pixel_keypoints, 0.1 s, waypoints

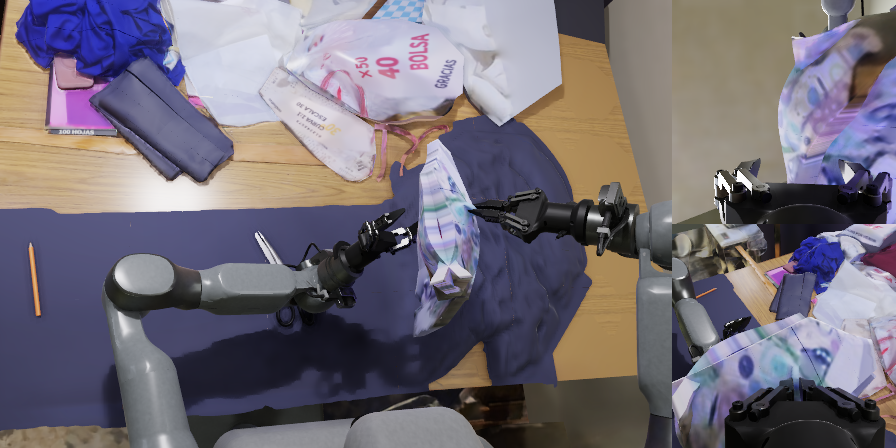R 243 -26 942, -79 -12 60, 42 -82 39, 9. L 145 -17 950, 65 -51 -57, 70 12 70, 88. Camera 1222, 26 -30 -92

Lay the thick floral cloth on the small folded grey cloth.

R706489500635485502639471498 L536533498600490499562477496
